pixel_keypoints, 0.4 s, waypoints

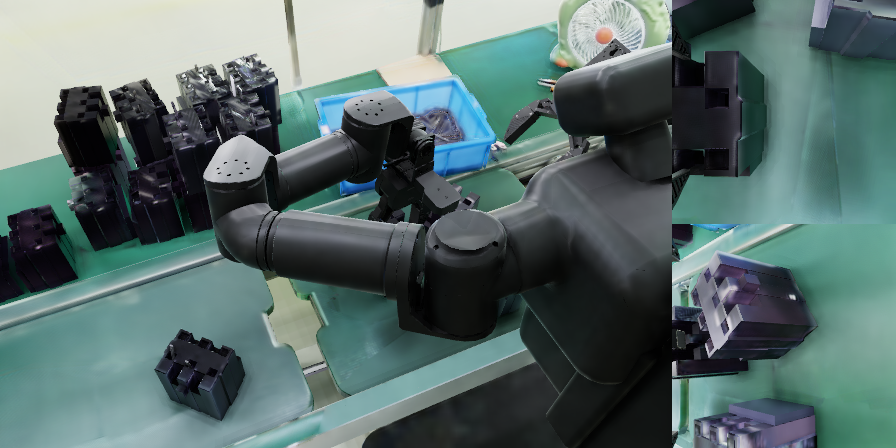R 344 -109 1141, -65 64 41, 35 73 -59, 108. L 117 24 1161, 0 64 77, -85 40 -33, 77. Camera 1031, 0 -63 -78

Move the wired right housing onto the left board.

R728349500 L491446497481524496499497495
